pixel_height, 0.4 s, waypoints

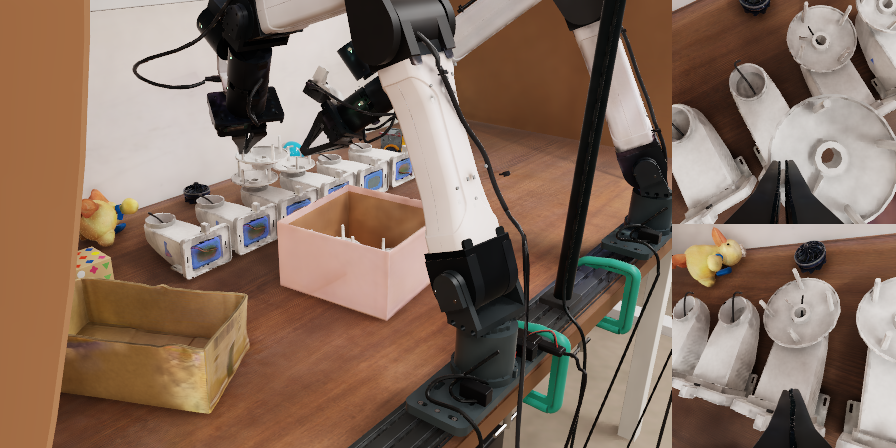R -53 348 1132, -79 60 12, 39 34 86, 0. L -147 308 1017, -18 85 50, 94 -1 35, 4. Camera 480, 0 40 92, 100 1 0

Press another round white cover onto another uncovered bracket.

R281165125500500500500 L201143169502467502496
